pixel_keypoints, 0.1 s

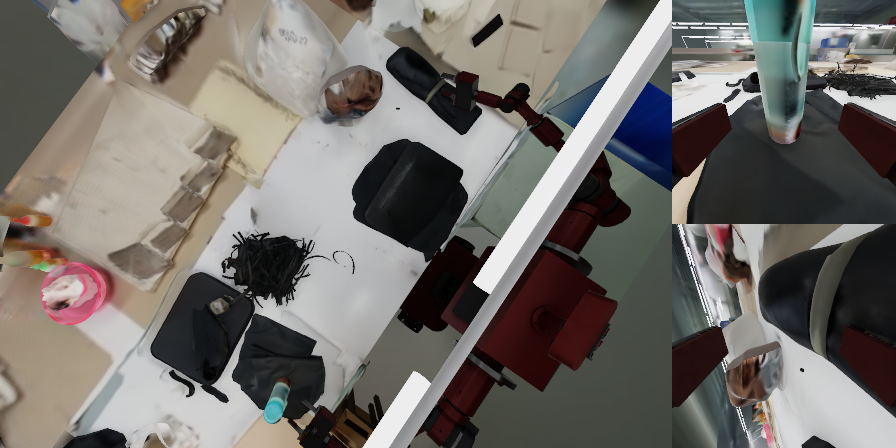R 485 -622 1204, -66 -55 51, 37 36 86, 91. L -161 791 1132, -81 -56 20, 57 -82 3, 92. Camera 1290, 0 -4 -100

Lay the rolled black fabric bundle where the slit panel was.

R635310501610281498611313506 L484811501471762501453798501
